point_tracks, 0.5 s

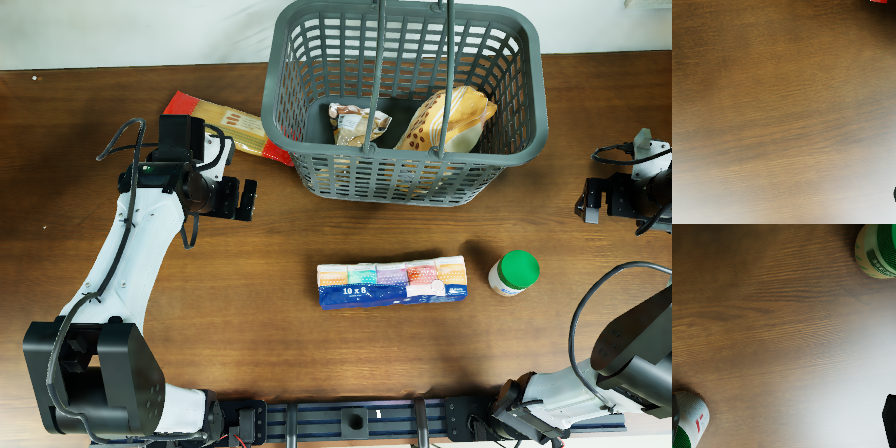R 461 -18 789, 5 13 99, 99 12 -6, 109. L -205 -42 834, 8 2 100, 99 8 -8, 116. Camera 894, -1 -36 -93
0: (659.9, 199.5, 0.670)
1: (574.6, 208.2, 0.793)
2: (654.9, 217.9, 0.785)
10: (192.7, 194.6, 0.715)
11: (256.8, 202.8, 0.829)
12: (180.8, 197.0, 0.840)

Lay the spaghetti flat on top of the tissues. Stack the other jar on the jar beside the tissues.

0: (693.2, 182.7, 0.680)
1: (603.4, 192.2, 0.803)
2: (683.0, 202.4, 0.795)
10: (196.7, 155.0, 0.741)
11: (244.5, 149.0, 0.866)
12: (173.0, 177.2, 0.854)
